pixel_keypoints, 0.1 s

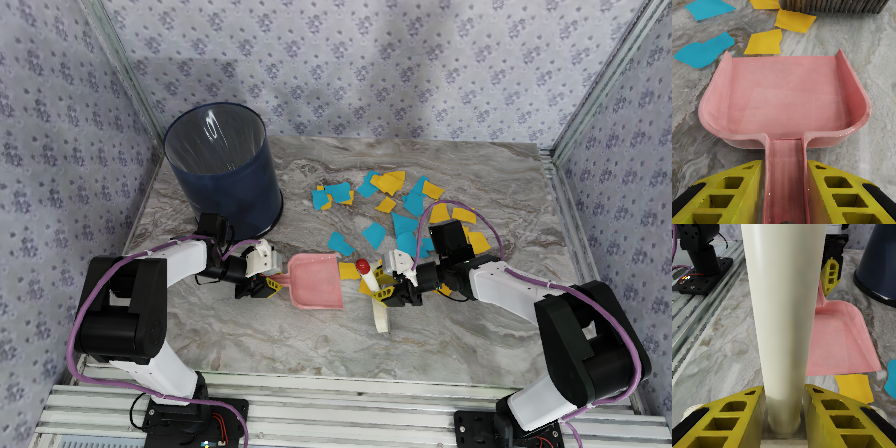R 83 136 844, -91 26 32, -5 -84 54, 24. L -135 129 919, 77 29 57, 10 82 -56, 25. Camera 884, -1 -55 -84

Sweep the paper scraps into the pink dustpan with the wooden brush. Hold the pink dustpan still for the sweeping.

R577562517523591525522578510 L393567502441591510441579495
